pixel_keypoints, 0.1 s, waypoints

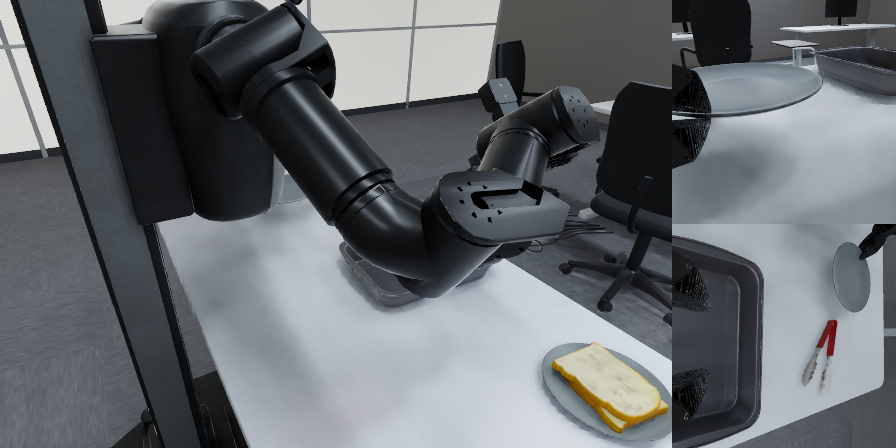R 234 -67 861, -33 25 91, 89 -23 39, 49. L -254 -110 1278, 91 39 14, -41 78 46, 3. Camera 624, 0 -87 -49

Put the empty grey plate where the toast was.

R655417501602454500630444502 L378412536413438535415432539
